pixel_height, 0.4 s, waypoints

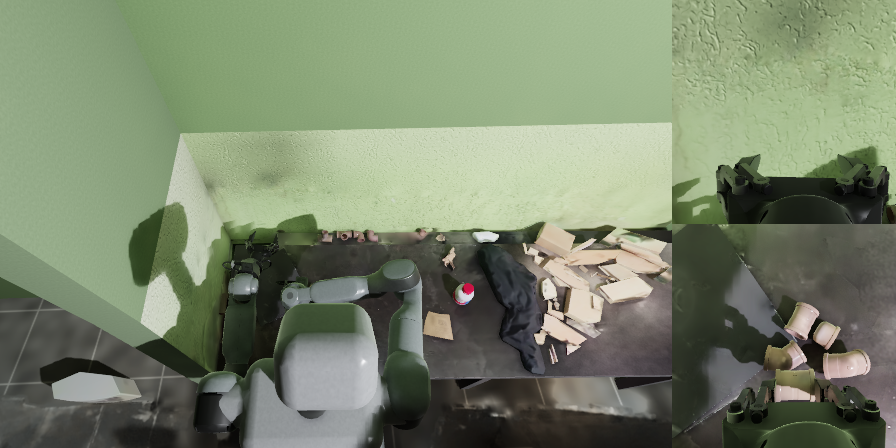R -116 1406 489, 2 96 26, 100 0 -7, 41. L -279 1259 735, 11 28 95, 99 1 -12, 89. Camera 1479, 0 85 53, 100 -1 0

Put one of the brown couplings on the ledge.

R338283077515496498489
